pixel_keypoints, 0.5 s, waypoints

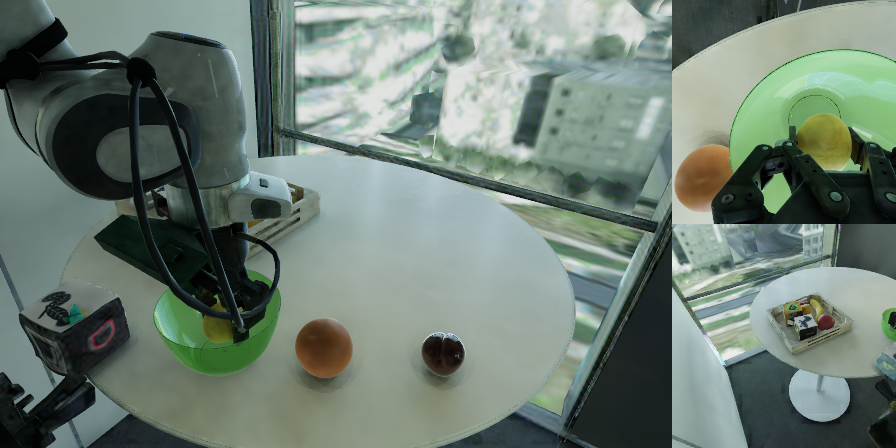R -144 134 541, -4 88 48, -83 -30 48, 53. Camera 430, 4 -87 -49

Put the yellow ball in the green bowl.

R386544504418680501370638511
